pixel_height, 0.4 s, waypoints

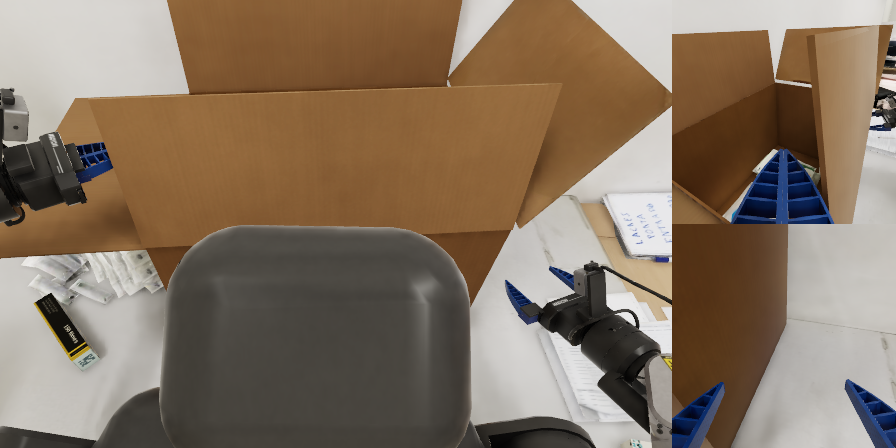R 394 708 487, -33 28 90, 94 2 34, 102. L -290 390 490, 84 6 55, 55 0 -84, 0. Camera 933, 1 75 67, 100 -1 0

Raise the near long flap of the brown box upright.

L127152548501501498500
